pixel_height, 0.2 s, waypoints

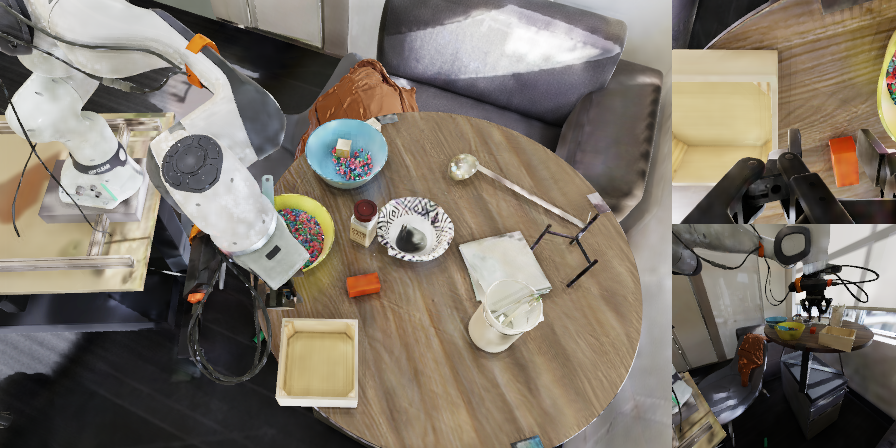R -66 723 313, 26 97 0, 2 0 100, 44. Camera 840, 0 86 51, 100 0 0

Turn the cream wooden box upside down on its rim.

R301292120501498501501
